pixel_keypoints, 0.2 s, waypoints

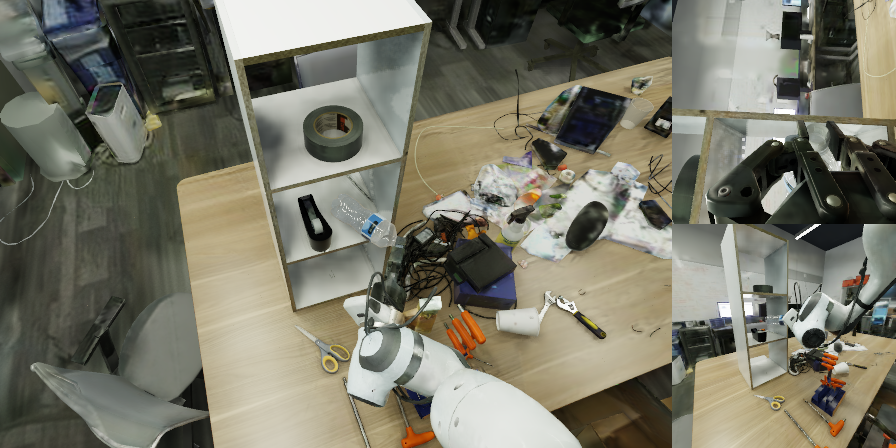R 147 49 946, 28 -80 53, 5 57 82, 25. Camera 1264, -1 -57 -82

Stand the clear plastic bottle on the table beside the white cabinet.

R556627451566549467565556445
